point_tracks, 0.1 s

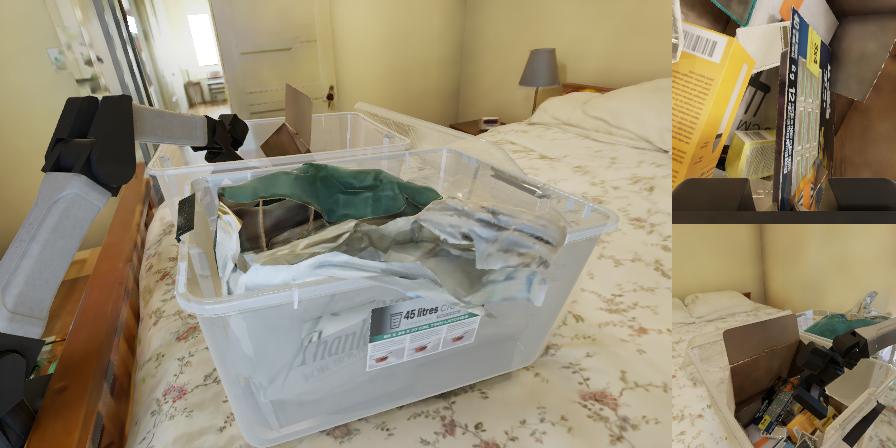R -128 -47 879, 49 50 71, 49 -83 25, 12. Camera 397, -8 -89 -46
0: (249.3, 174.1, 0.794)
1: (278.8, 209.8, 0.875)
2: (285.9, 198.8, 0.883)

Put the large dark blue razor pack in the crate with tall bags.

0: (247.3, 173.6, 0.789)
1: (278.1, 207.4, 0.873)
2: (282.6, 200.5, 0.878)
